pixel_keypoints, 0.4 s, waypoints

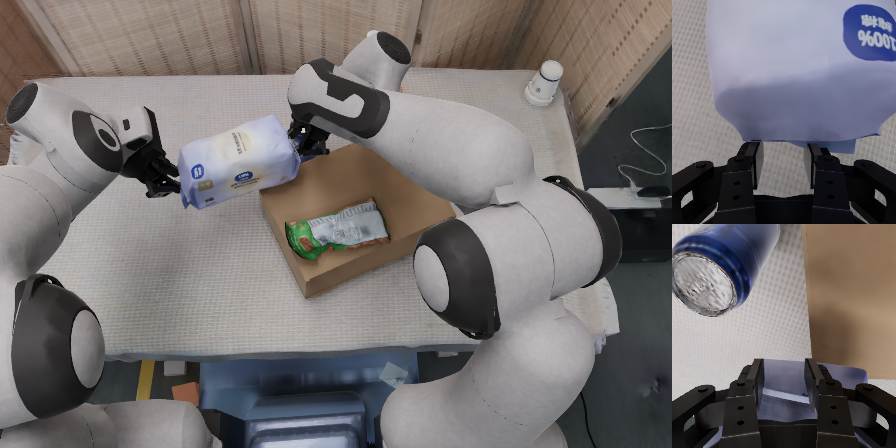R -83 -170 1078, -54 33 78, 28 94 -21, 30. L -320 -90 1034, 40 26 88, 32 86 -39, 30. Camera 1121, 2 -40 -92

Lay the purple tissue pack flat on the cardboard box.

R509328477471356476479394474 L337383485382436484377401487
